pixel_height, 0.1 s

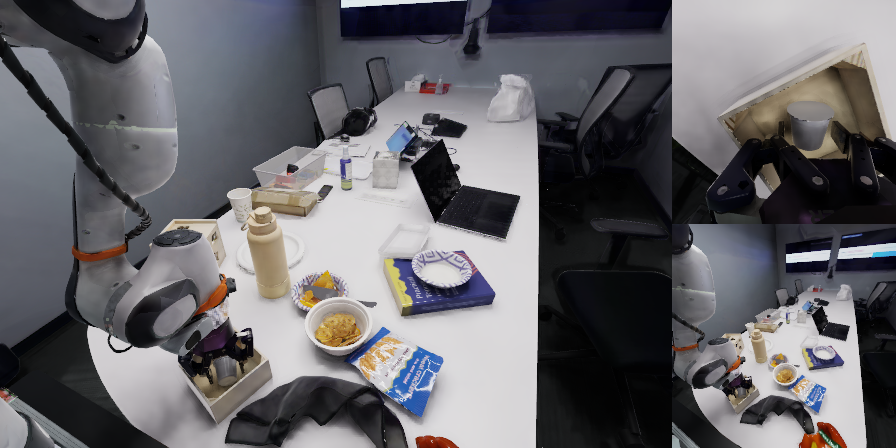R -257 617 422, 0 100 0, 94 0 35, 60. Camera 645, -2 53 85, 100 5 0

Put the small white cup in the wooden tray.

R225371039499500501499
